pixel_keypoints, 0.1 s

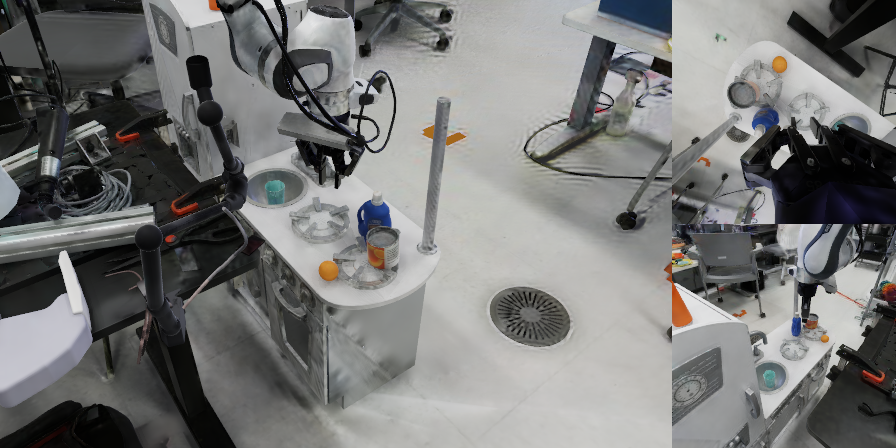R -12 -89 1204, -1 77 64, -92 -26 29, 30. Camera 865, 0 -77 -64

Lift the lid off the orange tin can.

R514371487527452489500445488
